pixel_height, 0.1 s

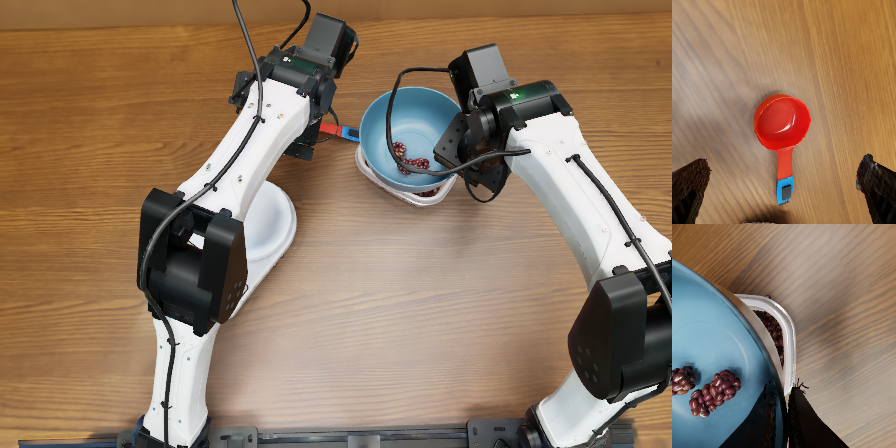R 177 752 363, -2 97 23, 83 15 -53, 5. L -73 777 464, -18 90 41, 22 -37 90, 90. Camera 897, -1 94 34, 100 1 0

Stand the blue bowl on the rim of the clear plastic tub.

R462164144500500500495 L304114113498498496500
